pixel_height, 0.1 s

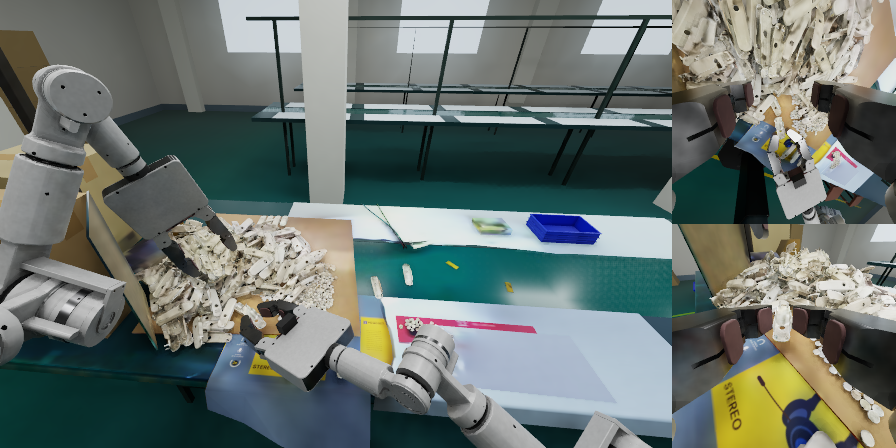R -215 605 473, -74 32 59, 63 1 78, 26. L -332 490 573, 20 95 22, 77 -29 57, 101. Base. Camera 662, 0 55 83, 100 0 0

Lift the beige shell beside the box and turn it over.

R257314060501499502499 L213257172500500500500 B500500500
